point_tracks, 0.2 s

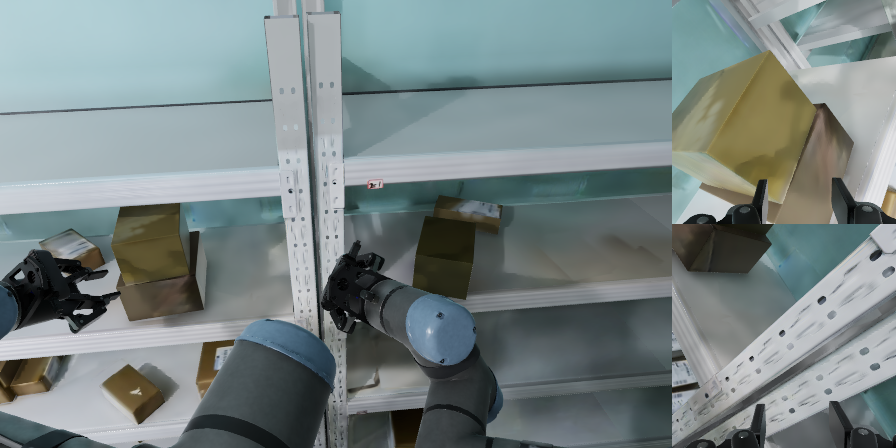R 7 109 798, -40 -6 92, 42 -90 12, 48. L -424 113 805, 41 -6 91, 57 80 -21, 47. Camera 696, -2 -83 -55
0: (370.7, 297.5, 0.688)
1: (332.2, 300.3, 0.793)
2: (347.7, 266.7, 0.802)
10: (40.5, 299.1, 0.696)
11: (115.6, 300.2, 0.798)
12: (99.1, 270.4, 0.812)

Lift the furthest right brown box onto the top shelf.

0: (357.7, 295.6, 0.694)
1: (319.8, 298.6, 0.798)
2: (333.3, 264.3, 0.805)
10: (39.0, 298.9, 0.701)
11: (114.8, 299.3, 0.802)
12: (99.7, 268.8, 0.815)
